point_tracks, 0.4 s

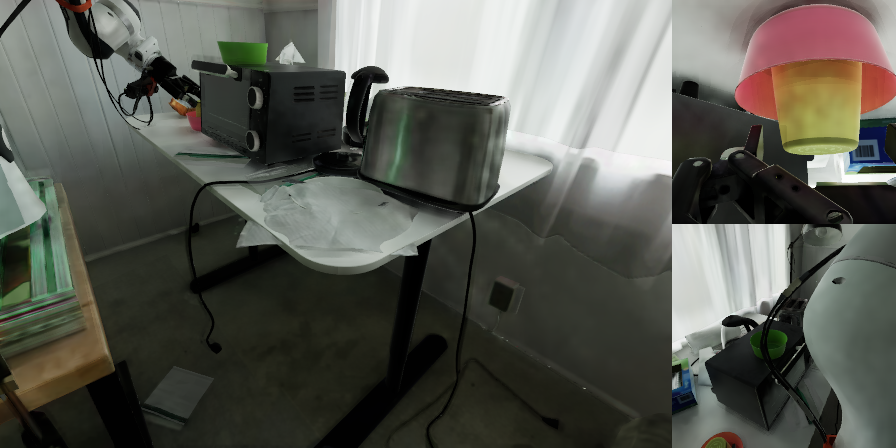R -423 -382 1035, 76 58 30, 2 -48 88, 87. Camera 258, 3 -87 -48
0: (167.9, 76.1, 0.999)
1: (195.5, 106.0, 0.987)
2: (208.6, 100.8, 1.082)

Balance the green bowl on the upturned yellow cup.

0: (165.9, 34.6, 0.919)
1: (194.8, 70.8, 0.921)
2: (203.0, 72.1, 1.006)
